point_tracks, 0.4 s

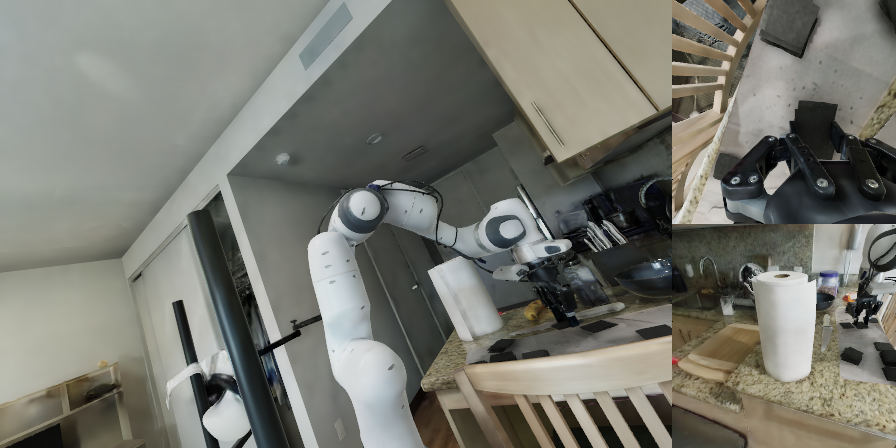R 603 252 716, 34 91 -22, 18 16 97, 43. Camera 346, -38 -90 22
0: (543.5, 276.5, 0.742)
1: (574.7, 322.6, 0.685)
2: (559.3, 318.4, 0.746)

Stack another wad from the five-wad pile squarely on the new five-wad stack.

0: (516.7, 288.5, 0.726)
1: (545.0, 336.3, 0.675)
2: (537.0, 330.7, 0.724)
